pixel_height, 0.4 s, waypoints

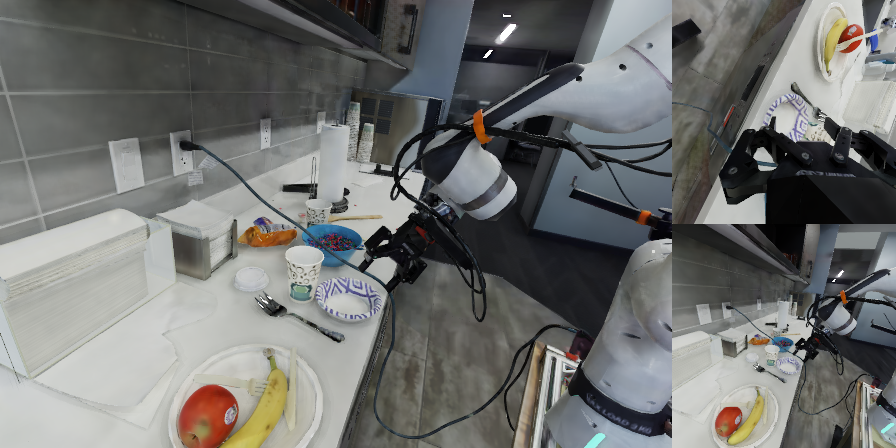R 126 384 589, -57 79 -23, -77 -61 -17, 85. Camera 484, 5 40 91, 99 -11 0

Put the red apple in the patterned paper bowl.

R325297143523458485504
